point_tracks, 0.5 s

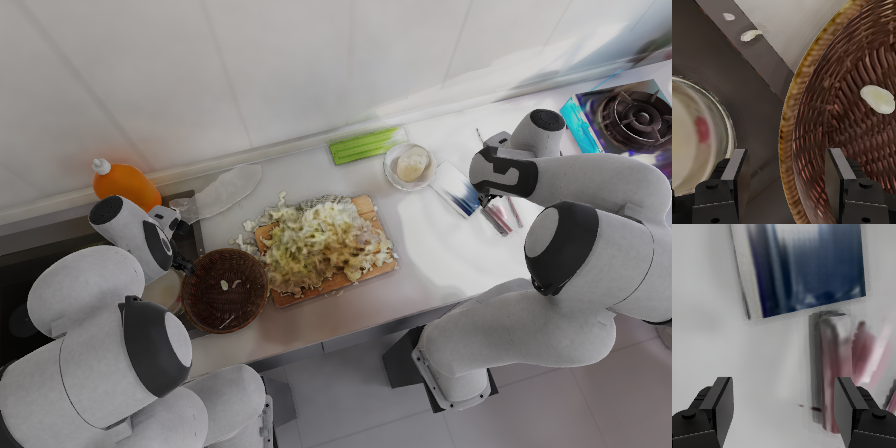R 422 -71 1153, 0 42 91, 85 -48 23, 50. L -397 111 1105, 12 42 90, 91 33 -27, 38. Camera 1372, 0 -38 -93
0: (509.2, 174.0, 1.045)
1: (482.7, 203.6, 1.146)
2: (502.6, 191.6, 1.161)
10: (159.2, 250.0, 0.997)
11: (191.0, 271.2, 1.097)
12: (172.9, 263.3, 1.112)

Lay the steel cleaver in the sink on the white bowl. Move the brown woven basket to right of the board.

0: (509.9, 176.8, 1.090)
1: (486.8, 206.3, 1.191)
2: (504.9, 193.0, 1.206)
10: (159.7, 250.4, 0.994)
11: (191.4, 271.3, 1.095)
12: (173.3, 263.3, 1.110)
